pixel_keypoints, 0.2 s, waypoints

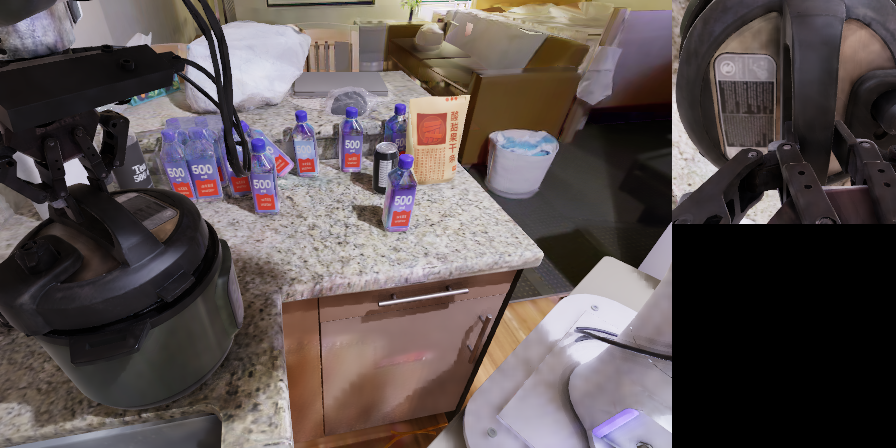R -283 -23 414, -9 75 66, -54 52 -66, 31. Camera 522, 0 -79 -62

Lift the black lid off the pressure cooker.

R203297481259449461242461510
